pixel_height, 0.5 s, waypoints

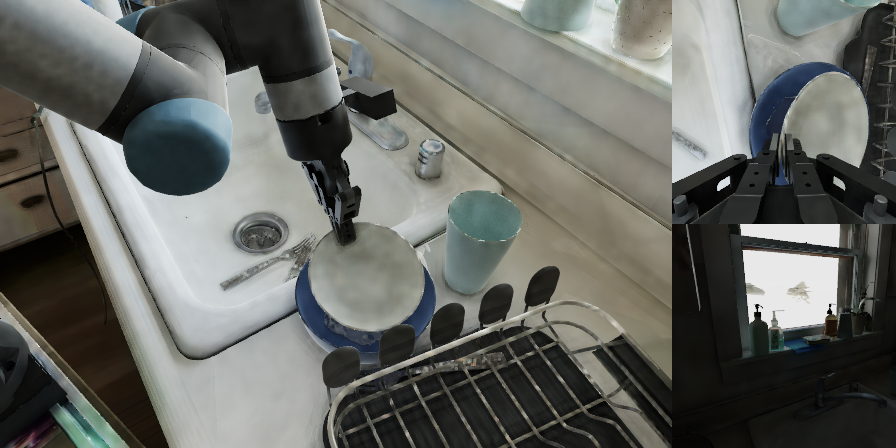R 8 440 404, 24 94 -26, 38 -34 -86, 4. Camera 557, 0 73 68, 100 0 0

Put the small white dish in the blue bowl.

R344253077500500500496
